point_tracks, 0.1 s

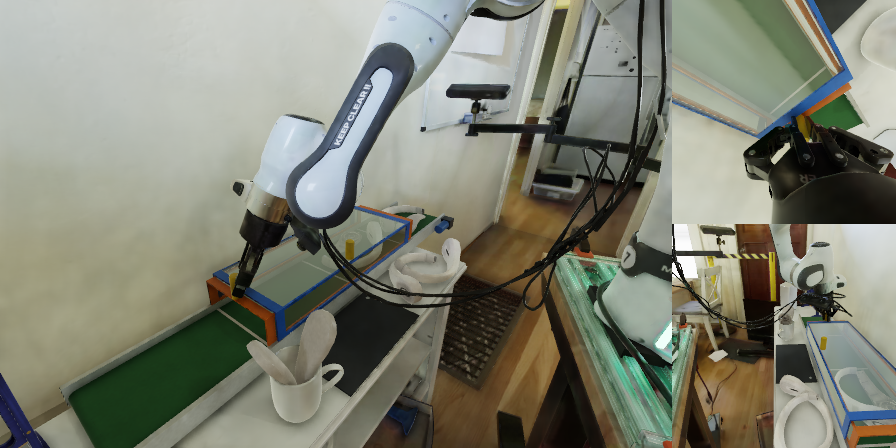R -188 124 641, -41 85 32, 10 39 -92, 21. Camera 514, 0 -91 -42
0: (260.6, 235.7, 0.603)
1: (241.6, 281.6, 0.660)
2: (238.0, 293.5, 0.622)

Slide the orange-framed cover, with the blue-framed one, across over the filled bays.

0: (305.6, 216.6, 0.685)
1: (284.7, 260.3, 0.735)
2: (284.4, 265.0, 0.717)
